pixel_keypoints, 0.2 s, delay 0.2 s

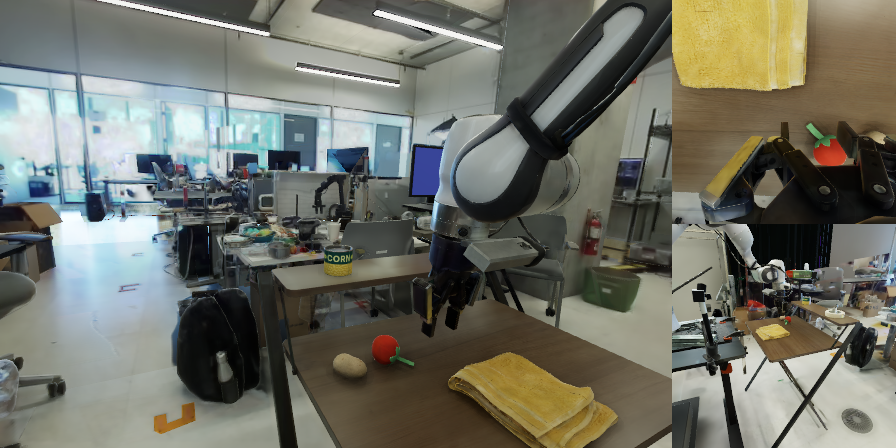R 180 177 565, -9 97 24, -85 5 -52, 55. Camera 367, 4 -98 -18

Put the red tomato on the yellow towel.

R567553563574634577537652554
